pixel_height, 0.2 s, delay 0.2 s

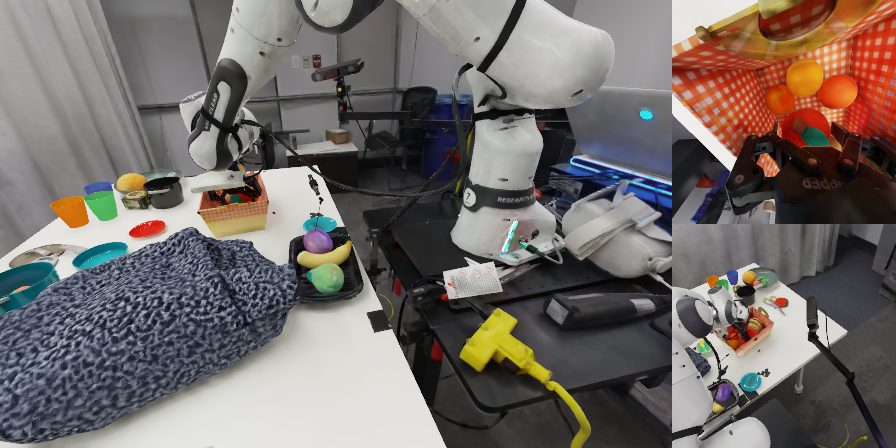R -306 386 830, 8 96 28, -100 8 -2, 89. Camera 418, -2 48 88, 100 3 0

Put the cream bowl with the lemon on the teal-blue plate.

R239198068500500500500
